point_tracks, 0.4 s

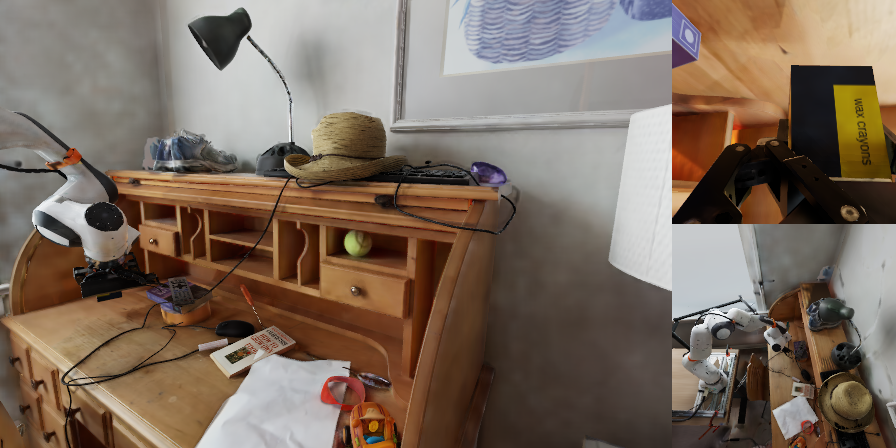R -653 166 945, -47 53 70, -79 10 -61, 61. Camera 460, 1 -98 -19
0: (106.8, 263.3, 0.860)
1: (124.2, 279.2, 0.969)
2: (89.8, 285.1, 0.920)

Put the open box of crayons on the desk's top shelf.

0: (106.9, 218.9, 0.810)
1: (120.1, 242.1, 0.909)
2: (101.5, 243.9, 0.887)
